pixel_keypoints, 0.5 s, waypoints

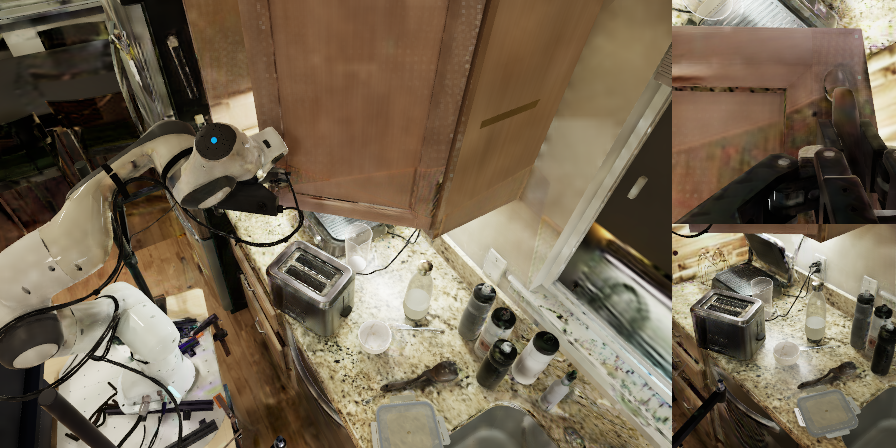R -157 -105 1093, 15 12 98, -97 -15 17, 16. Camera 1340, 0 -67 -74

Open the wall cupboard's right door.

R422422494440439496432437494
